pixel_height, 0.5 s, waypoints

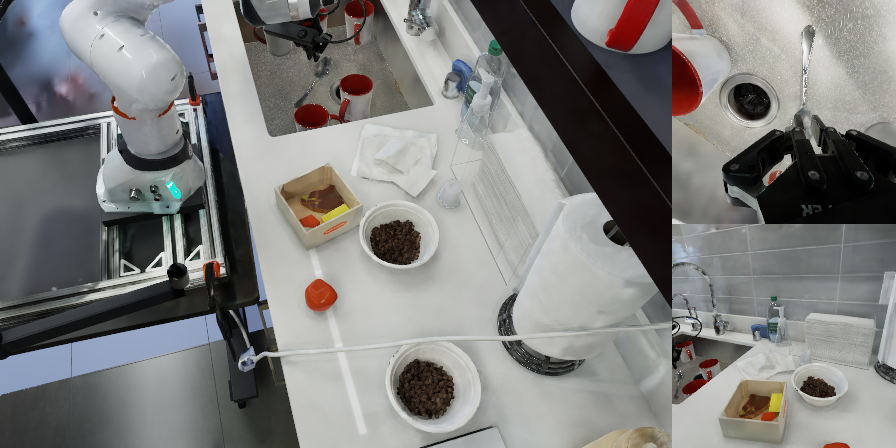R -61 1006 1216, 12 99 9, -88 7 46, 17. Camera 942, 0 84 55, 100 0 0

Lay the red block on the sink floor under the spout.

R308051057499503497505
